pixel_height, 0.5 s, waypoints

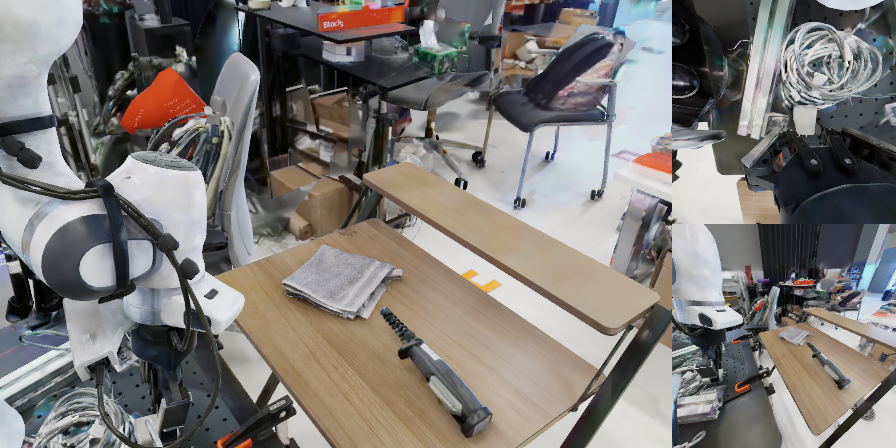R -219 573 447, -13 98 -18, -52 9 85, 38. Camera 686, 0 53 85, 100 0 0

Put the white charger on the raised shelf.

R173368186500501500462
